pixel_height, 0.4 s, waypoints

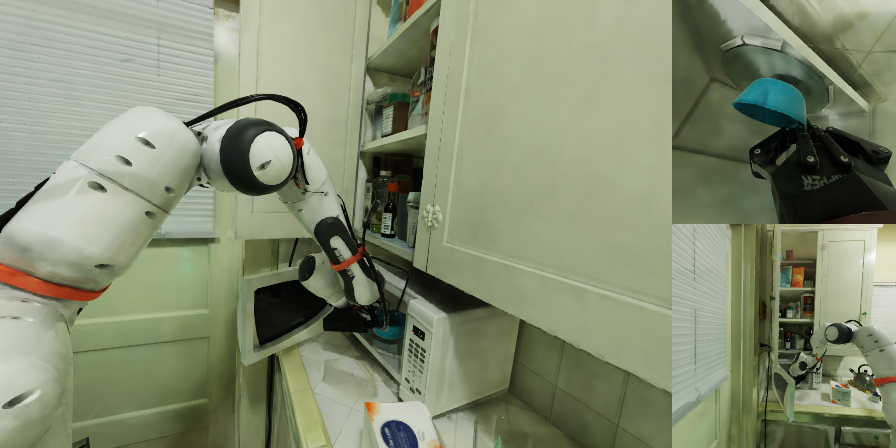R 152 390 836, 62 57 54, -77 31 56, 7. Camera 503, 1 13 99, 100 -7 0

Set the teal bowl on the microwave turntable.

R378320088498499501493
